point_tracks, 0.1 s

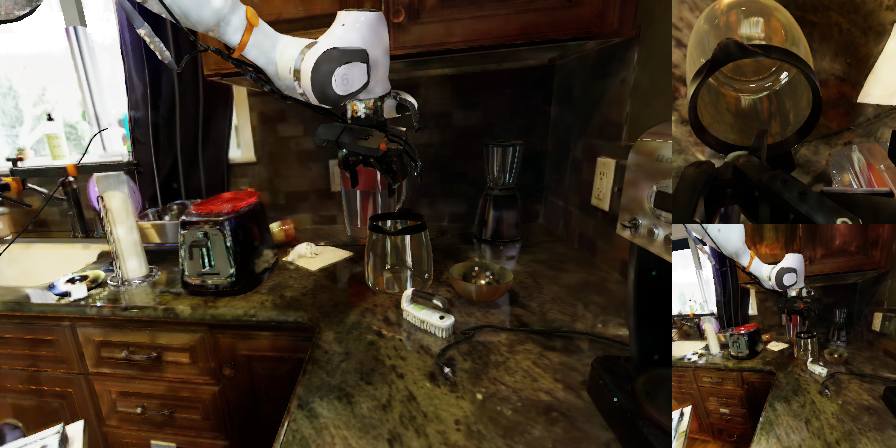R 80 -71 769, 12 78 61, -82 -27 51, 84. Camera 369, -6 -96 -27
0: (369.3, 140.4, 0.696)
1: (394.4, 197.0, 0.743)
2: (352.7, 186.5, 0.796)

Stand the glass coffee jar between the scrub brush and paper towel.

0: (368.3, 139.5, 0.694)
1: (393.5, 196.4, 0.740)
2: (351.7, 185.8, 0.793)
